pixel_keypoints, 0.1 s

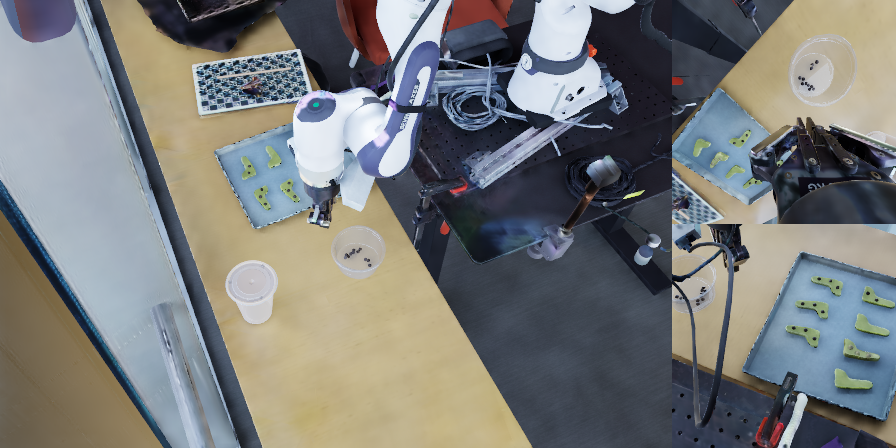R -22 -8 1426, 3 58 82, -29 79 -55, 12. Camera 1241, 0 -58 -82

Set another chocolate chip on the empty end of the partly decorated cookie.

R514461479515502482511524479
